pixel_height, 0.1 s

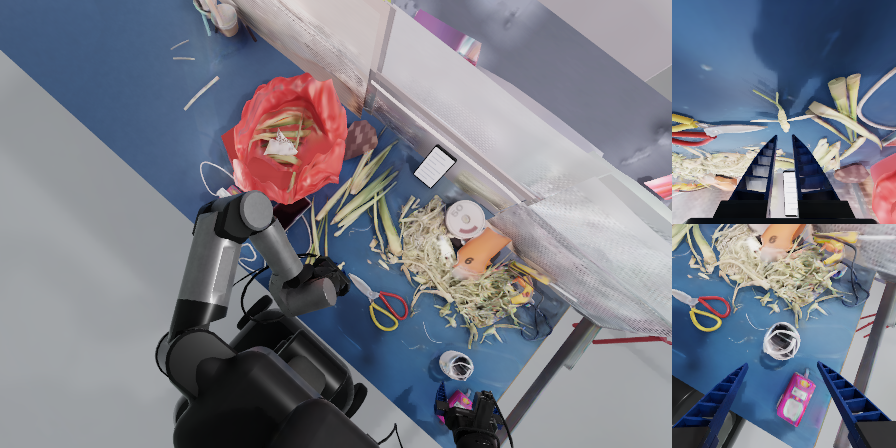R 343 1100 -290, 12 84 52, 97 0 -23, 102. L 22 1187 36, 29 92 28, -70 0 72, 21. Camera 1230, 1 99 14, 100 -1 0

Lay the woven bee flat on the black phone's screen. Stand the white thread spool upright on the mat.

R463390126501500500500 L340268038500500500500
